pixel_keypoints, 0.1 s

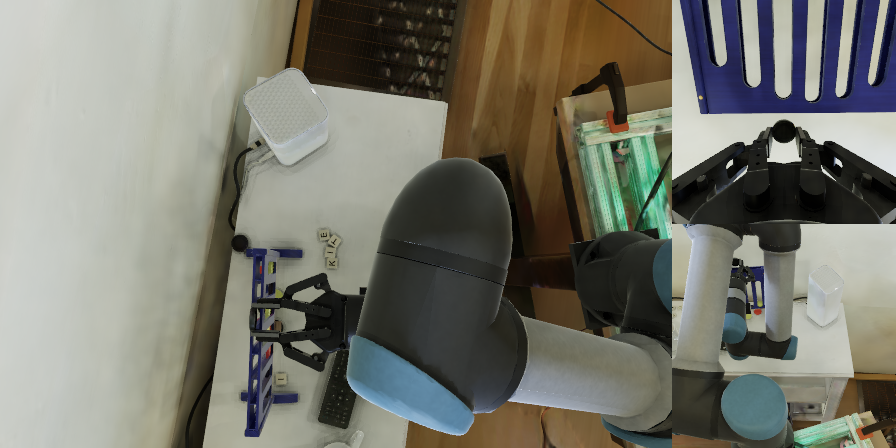R -95 130 806, -100 -3 -1, -3 100 -7, 29. Camera 1088, 0 -7 -100

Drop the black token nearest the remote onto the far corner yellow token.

R519645510432630509432652512
